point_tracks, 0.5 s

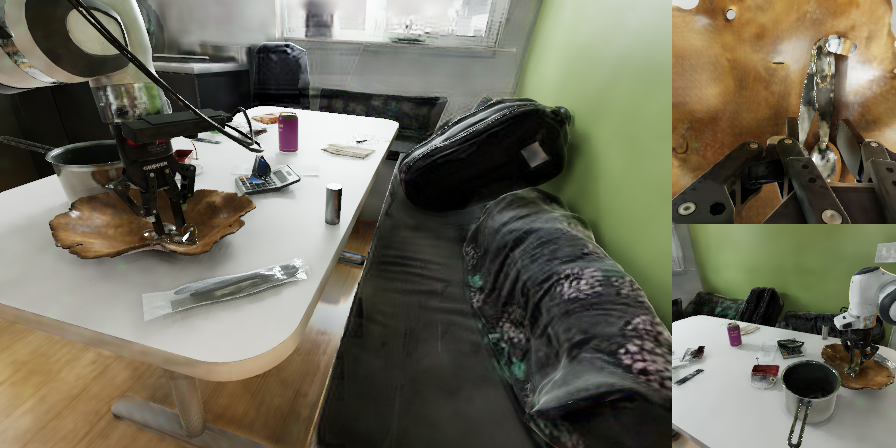R -281 0 556, 10 92 39, -55 37 -74, 35. Camera 331, 6 -87 -49
0: (147.2, 153.1, 0.510)
1: (184.5, 218.2, 0.577)
2: (154.2, 230.3, 0.536)

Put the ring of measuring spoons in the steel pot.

0: (150.1, 161.3, 0.516)
1: (186.8, 224.7, 0.583)
2: (157.4, 237.1, 0.542)
